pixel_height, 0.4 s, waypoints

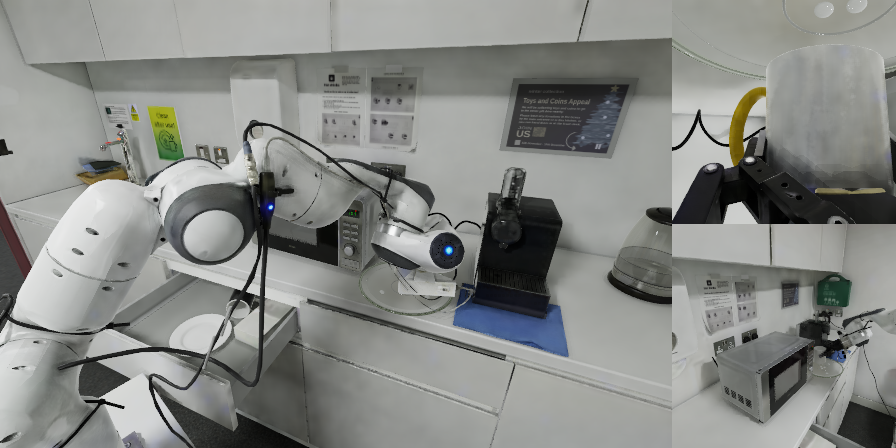R 211 481 832, 2 52 85, -100 -3 4, 81. Camera 580, 0 42 91, 100 1 0

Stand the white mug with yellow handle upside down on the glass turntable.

R417255092503504496460
